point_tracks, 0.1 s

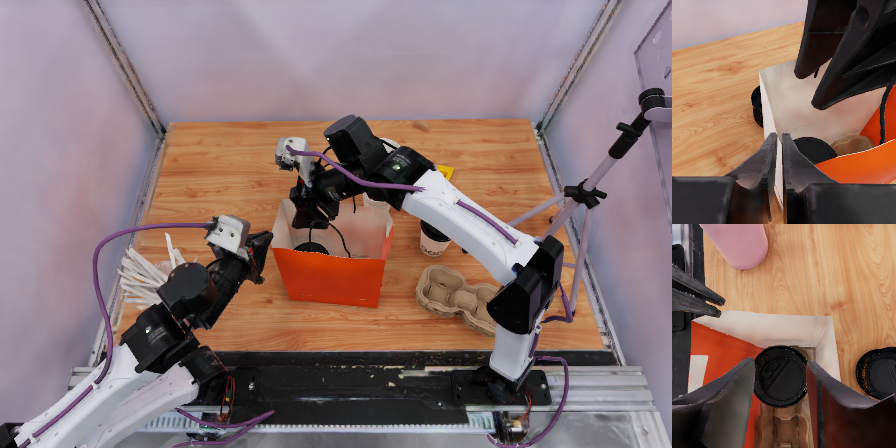R -71 -20 793, -83 26 49, 10 -81 58, 37. L -128 22 764, 44 -74 50, 90 35 -27, 3. Camera 945, -2 -52 -85
0: (352.2, 194.8, 0.734)
1: (295.9, 225.5, 0.776)
2: (300.3, 201.6, 0.809)
10: (228.1, 290.2, 0.704)
11: (271.3, 238.3, 0.761)
12: (260.4, 233.7, 0.767)

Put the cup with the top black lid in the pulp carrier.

0: (369.5, 179.2, 0.692)
1: (311.9, 215.1, 0.740)
2: (315.8, 190.8, 0.773)
10: (228.3, 291.5, 0.708)
11: (271.9, 241.2, 0.768)
12: (261.2, 236.5, 0.774)
